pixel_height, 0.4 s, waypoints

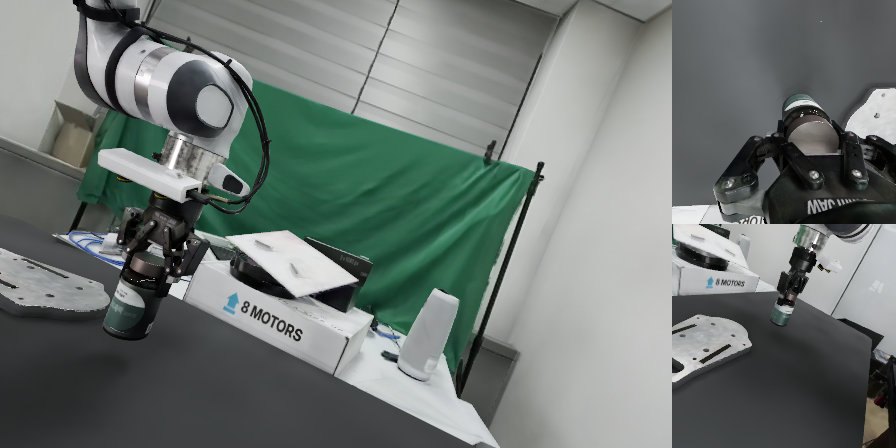R -225 202 568, 0 100 0, -97 0 25, 63. Camera 327, 1 2 100, 93 -38 0

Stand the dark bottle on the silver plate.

R123239164500500500461
